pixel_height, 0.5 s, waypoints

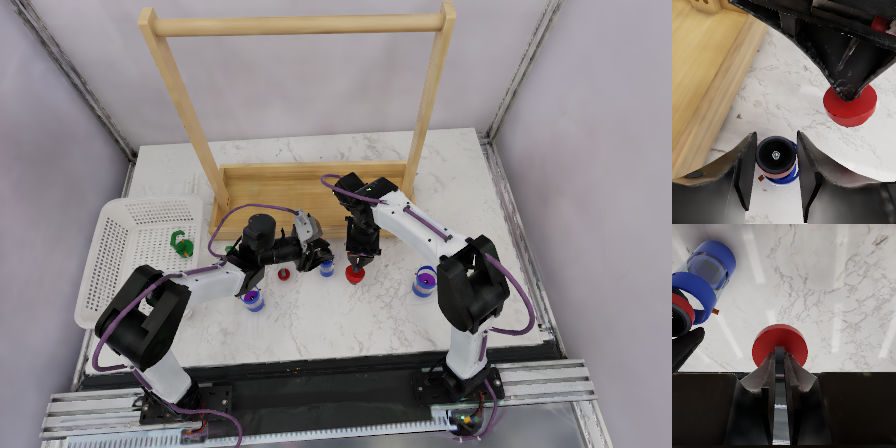R 38 856 385, -11 99 3, 99 11 -7, 7. L -33 854 421, 91 28 31, 32 -1 -95, 31. Camera 965, -1 87 50, 100 1 0

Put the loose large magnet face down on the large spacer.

R357263110500500500493 L327252109500501500469
